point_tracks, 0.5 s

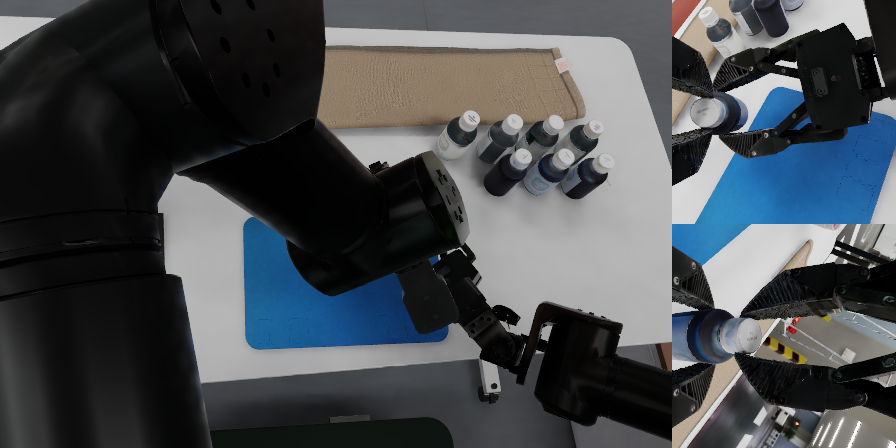R 76 -28 870, -54 -75 37, 78 -62 -11, 48. L 73 -21 814, 10 -6 99, -90 41 11, 29. Camera 855, 18 -37 -91
0: (439.7, 269.6, 0.825)
1: (370.4, 219.1, 0.874)
2: (407.5, 189.7, 0.866)
10: (389.6, 211.7, 0.695)
11: (374.1, 215.5, 0.817)
12: (407.0, 200.5, 0.812)

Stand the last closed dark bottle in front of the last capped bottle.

0: (439.6, 270.1, 0.826)
1: (375.4, 215.6, 0.873)
2: (402.8, 194.1, 0.868)
10: (385.0, 212.2, 0.670)
11: (364.6, 218.0, 0.792)
12: (407.9, 197.9, 0.785)
